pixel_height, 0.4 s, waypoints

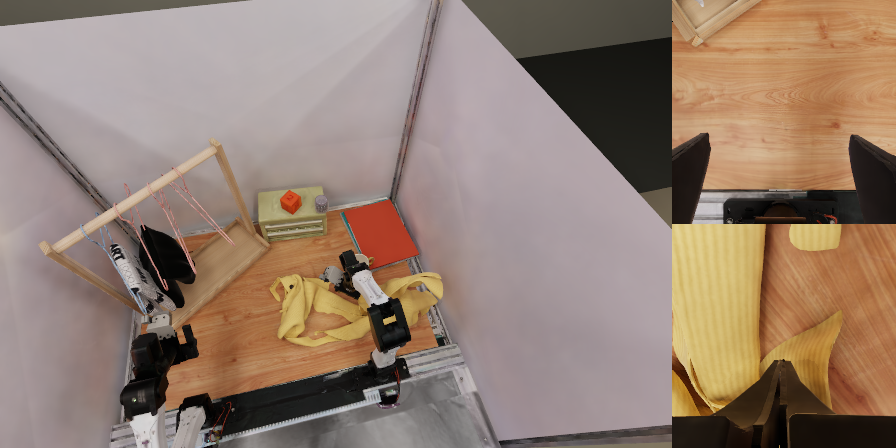R 67 1277 518, -19 97 14, 39 -5 92, 0. L -472 1052 274, -17 65 74, 97 0 23, 87. Camera 1334, 0 83 56, 100 0 0

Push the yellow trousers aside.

R358302045491501495500 L178343281500500500500
